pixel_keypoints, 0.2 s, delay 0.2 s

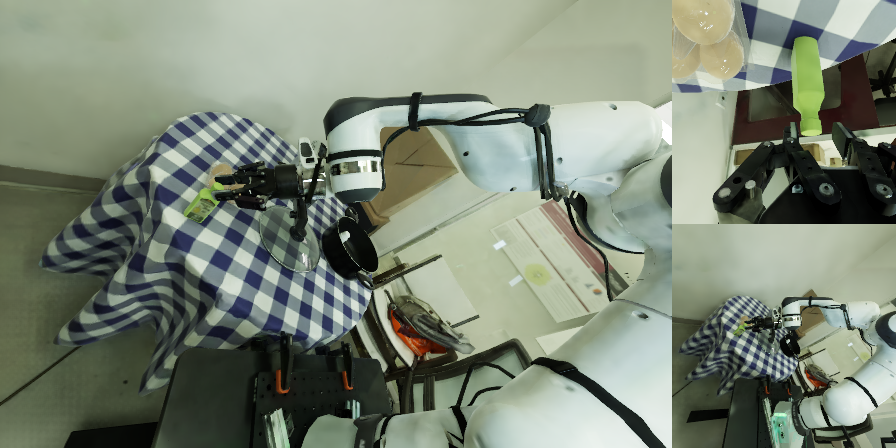R -240 -75 460, -98 12 -16, 19 77 -61, 42. Camera 461, 73 -52 -45

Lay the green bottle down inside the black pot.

R441437501383439480381449533
